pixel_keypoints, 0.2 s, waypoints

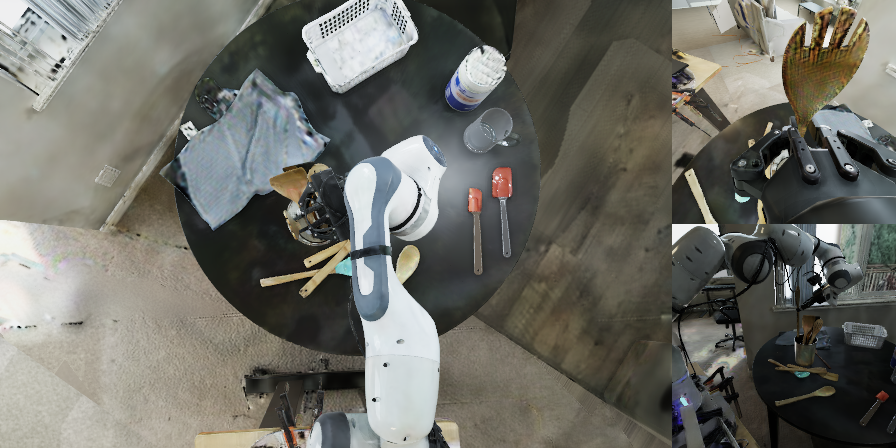R -79 2 1040, -74 37 56, -43 -90 3, 23. Camera 1390, 0 -7 -100

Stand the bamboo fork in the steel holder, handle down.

R502468543467506546462494545
